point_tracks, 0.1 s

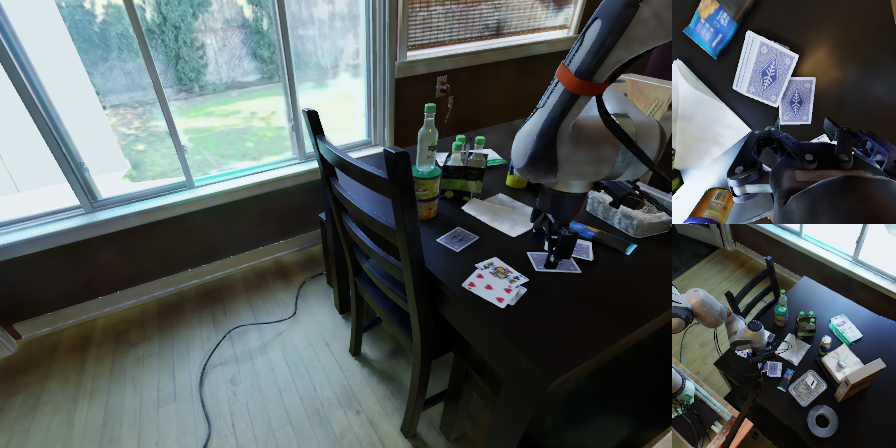R 441 66 695, 8 84 53, -16 54 -83, 78. Camera 492, -7 -83 -55
0: (558.7, 205.9, 0.631)
1: (534.9, 241.7, 0.735)
2: (551.8, 270.0, 0.654)

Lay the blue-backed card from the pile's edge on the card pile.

0: (557.4, 206.5, 0.639)
1: (532.9, 241.2, 0.745)
2: (549.5, 269.6, 0.664)
